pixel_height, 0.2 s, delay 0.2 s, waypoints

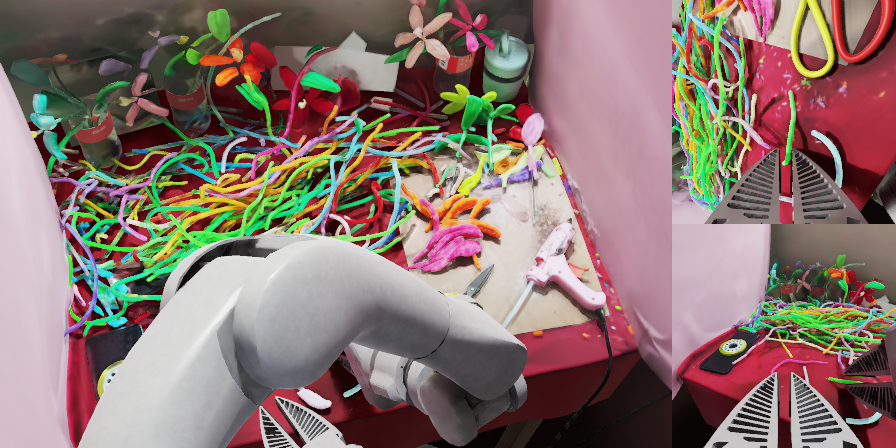R -72 975 321, -50 46 73, 82 0 57, 14. L 3 1025 430, -39 79 47, 40 61 -69, 13. Camera 1053, 0 86 51, 100 0 0

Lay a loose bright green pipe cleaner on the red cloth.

R276414078500500500501 L339345033500500500502
